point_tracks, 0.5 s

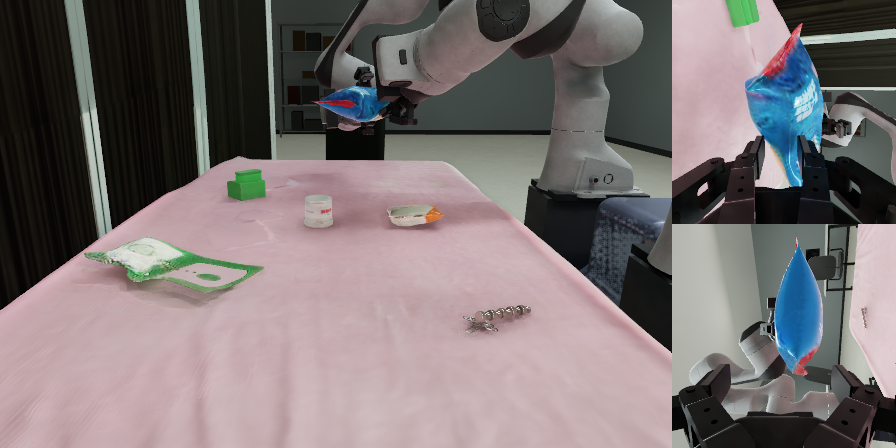R 73 -268 1020, 15 10 -98, 8 99 11, 85. L 90 -221 859, -31 8 95, -10 -99 5, 29. Camera 266, 0 -96 -30
0: (359.4, 105.9, 1.138)
1: (368.6, 72.3, 1.015)
2: (372.0, 122.7, 1.026)
10: (418.1, 75.7, 0.745)
11: (385.0, 87.1, 0.860)
12: (387.9, 114.1, 0.857)

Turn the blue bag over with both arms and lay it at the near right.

0: (353.3, 114.5, 1.122)
1: (365.8, 76.3, 1.004)
2: (369.6, 126.6, 1.005)
10: (431.3, 68.3, 0.733)
11: (401.7, 85.7, 0.850)
12: (402.6, 97.0, 0.850)
